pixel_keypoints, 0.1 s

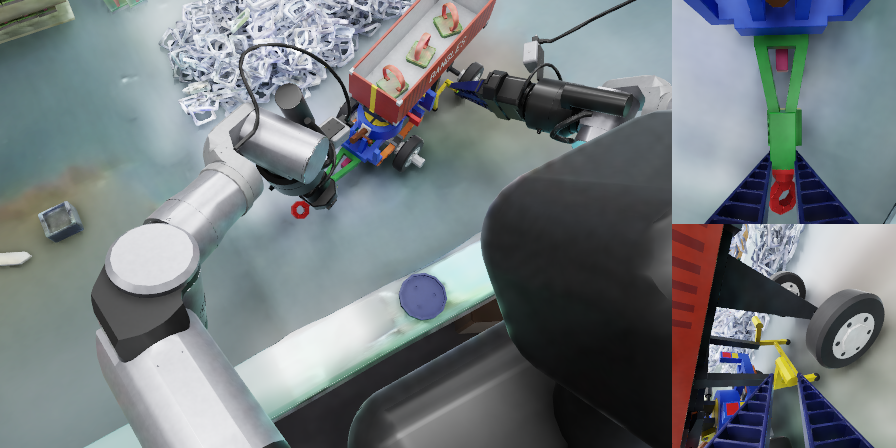R 236 -263 997, -69 -40 60, 56 23 79, 25. L -39 -54 931, 17 15 97, 77 60 -23, 22. Camera 918, 0 -35 -94

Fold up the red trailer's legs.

R676320491614290489626303493 L464431499483458501475449496
